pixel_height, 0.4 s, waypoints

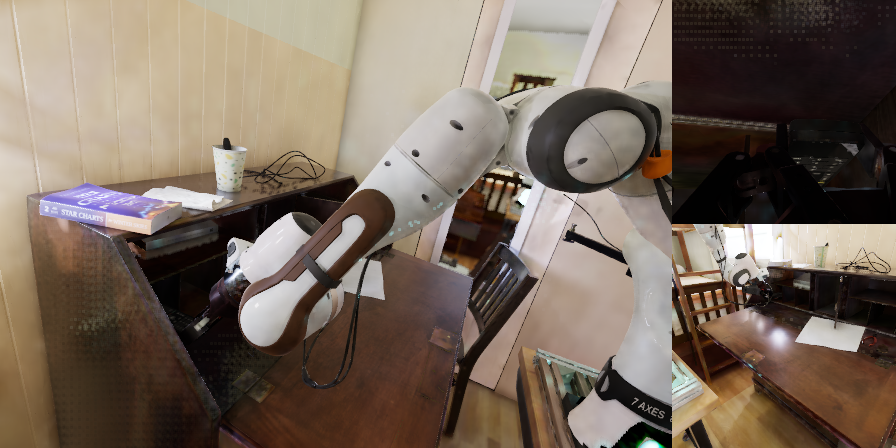R -204 454 529, -57 81 15, -26 0 -97, 52. Camera 505, 6 33 94, 99 -17 0

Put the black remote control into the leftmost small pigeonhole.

R170328025500503500461
